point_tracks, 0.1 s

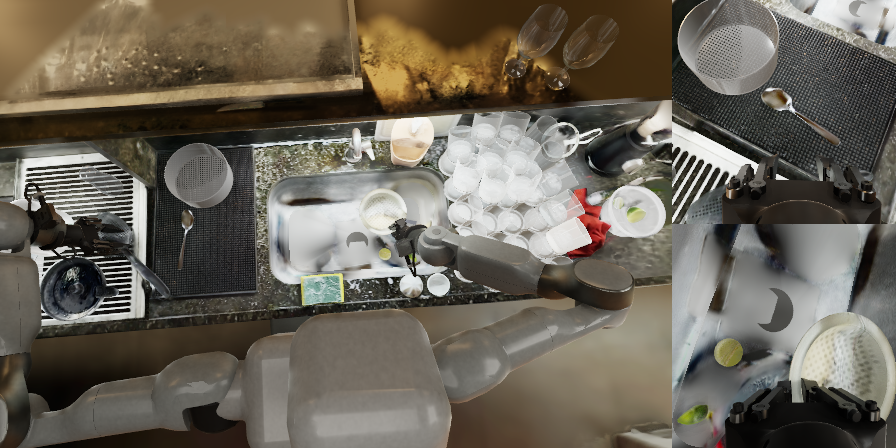R 177 18 1291, -25 -11 96, -35 -92 -20, 14. L -552 37 1030, 36 8 93, 50 82 -27, 45. Camera 1377, 0 -23 -97
0: (406.1, 234.5, 1.176)
1: (392.3, 234.2, 1.295)
2: (388.9, 224.6, 1.288)
10: (78.4, 235.6, 0.919)
11: (127.4, 248.8, 1.022)
12: (118.6, 228.0, 1.039)

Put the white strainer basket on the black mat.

0: (388.4, 234.6, 1.149)
1: (372.0, 234.8, 1.263)
2: (369.1, 229.4, 1.259)
10: (78.4, 235.6, 0.919)
11: (127.4, 248.8, 1.022)
12: (118.5, 228.0, 1.039)
